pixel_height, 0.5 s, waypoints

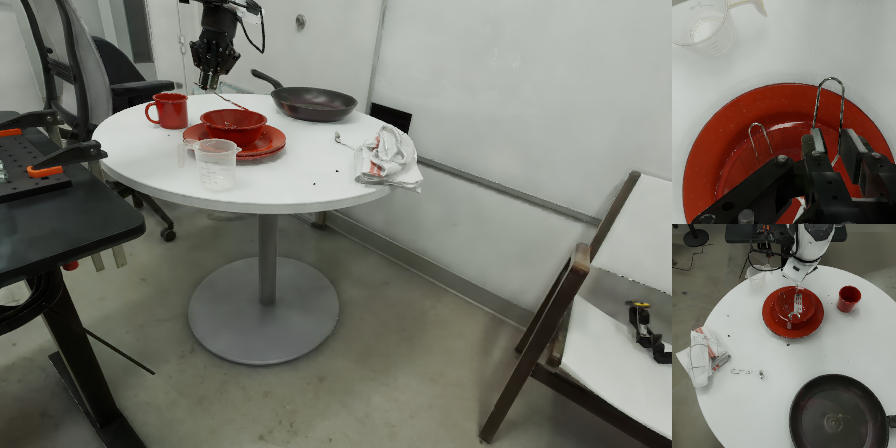R -276 193 860, -16 92 -35, -90 1 43, 19. Camera 353, 6 53 85, 99 -11 0

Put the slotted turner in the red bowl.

R203105117500506501481
